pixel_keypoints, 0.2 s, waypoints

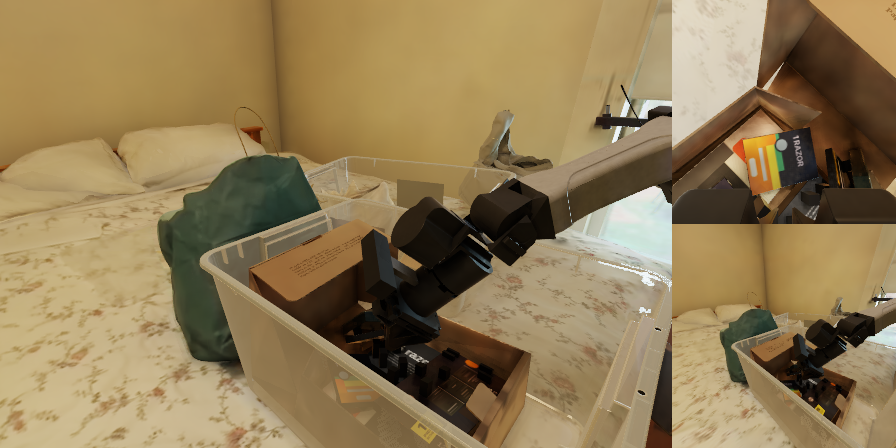R 86 178 542, -61 63 48, -1 -61 79, 12. Camera 449, 0 -91 -42

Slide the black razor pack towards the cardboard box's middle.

R591613563536679566532655551
